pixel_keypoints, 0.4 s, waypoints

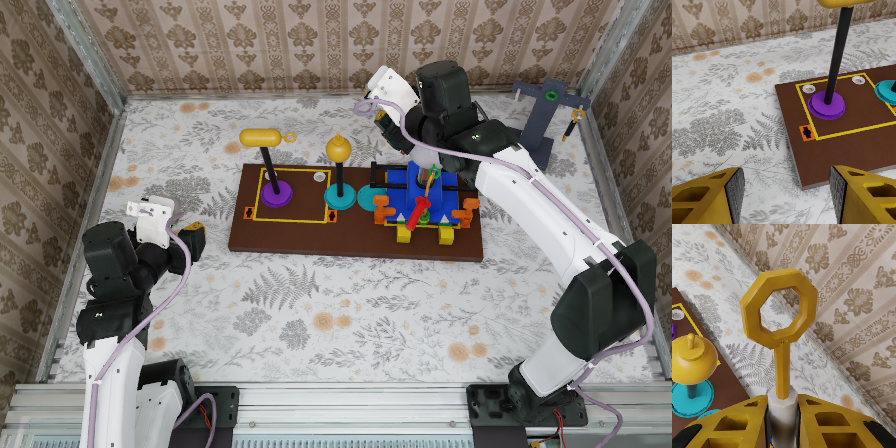R 88 -191 872, -44 -37 82, 62 -78 -2, 11. L -264 2 882, 25 -55 80, 96 21 -16, 44. Camera 959, -3 -50 -87

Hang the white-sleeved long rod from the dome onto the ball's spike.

R592360507546345505554331506 L311565500365507500332496500
